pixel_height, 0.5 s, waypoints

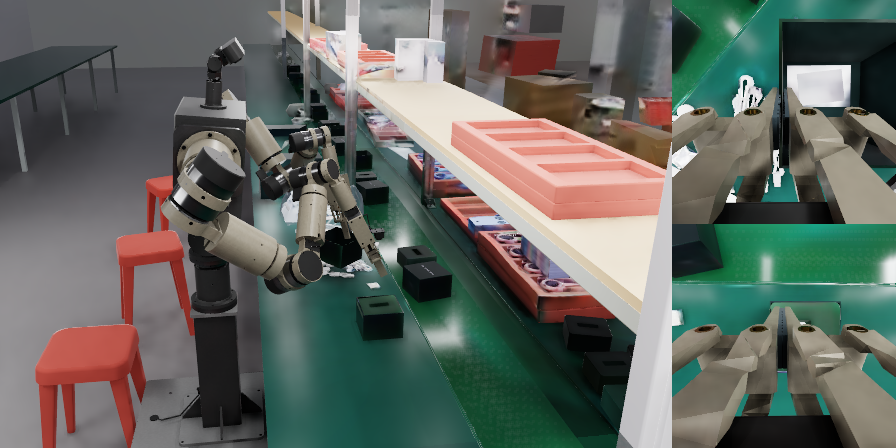R 121 701 1563, 43 90 6, 14 0 -99, 0. L 37 719 1885, 23 95 -19, -62 -1 -79, 2. Camera 858, 0 34 94, 100 0 0

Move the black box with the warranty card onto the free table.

R382270157500500500501 L337264079494528493498
